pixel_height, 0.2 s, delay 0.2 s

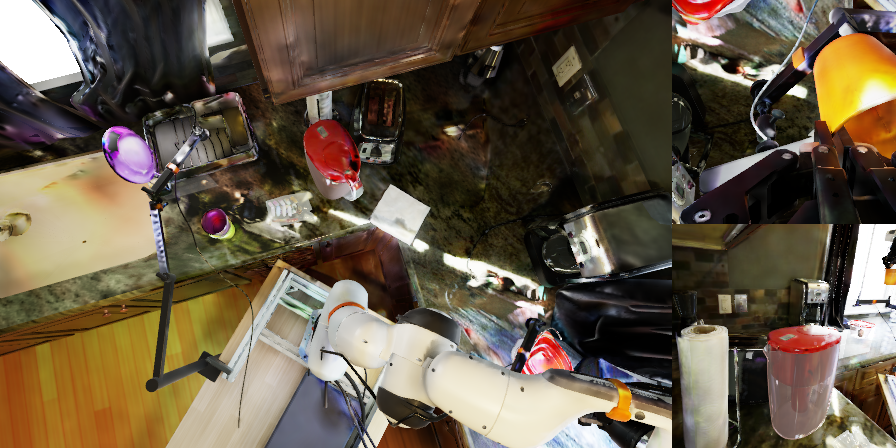R 522 913 -170, -18 91 38, -98 -14 -13, 6. Camera 1354, 1 98 20, 100 -1 0

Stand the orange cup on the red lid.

R591395397500506498494
